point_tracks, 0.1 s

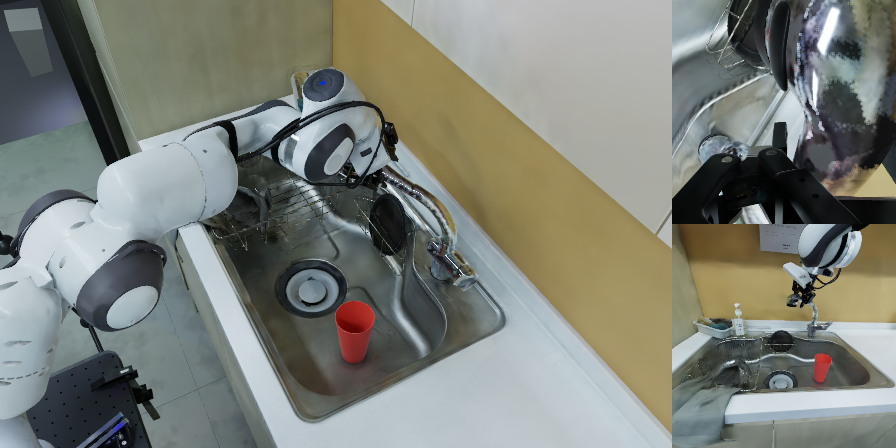R 108 -111 1204, 37 32 87, 39 -90 17, 58. Camera 1059, 1 -66 -75
0: (369.2, 146.4, 1.100)
1: (380.3, 187.9, 1.198)
2: (394.3, 155.0, 1.211)

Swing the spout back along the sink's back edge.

0: (380.2, 132.5, 1.123)
1: (389.9, 168.6, 1.230)
2: (409.1, 137.7, 1.228)
